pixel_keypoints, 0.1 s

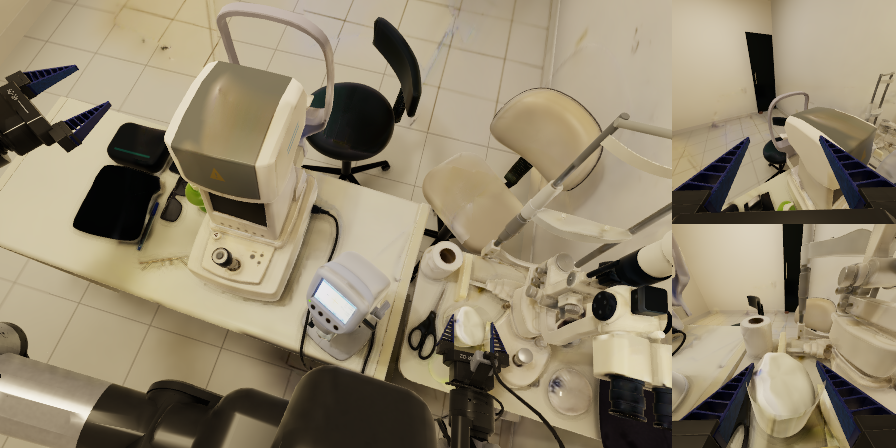R 320 230 910, 20 -84 51, 98 18 -8, 90. L -406 -224 635, 72 -62 30, 69 67 -27, 103. Camera 1028, 0 -37 -93

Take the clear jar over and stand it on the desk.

R634723457612633448657643451 L183356500274330499234263501
